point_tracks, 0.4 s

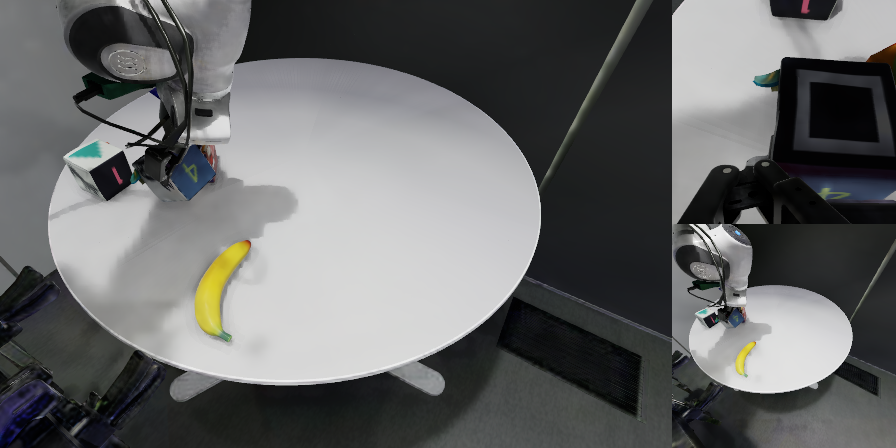R -263 -95 643, -43 45 78, 40 -68 62, 69. Camera 517, 3 -69 -73
0: (188.0, 119.3, 0.549)
1: (160.1, 183.2, 0.616)
2: (195.0, 152.0, 0.670)

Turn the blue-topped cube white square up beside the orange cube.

0: (171.2, 149.1, 0.574)
1: (135.2, 180.1, 0.646)
2: (157.5, 164.7, 0.675)
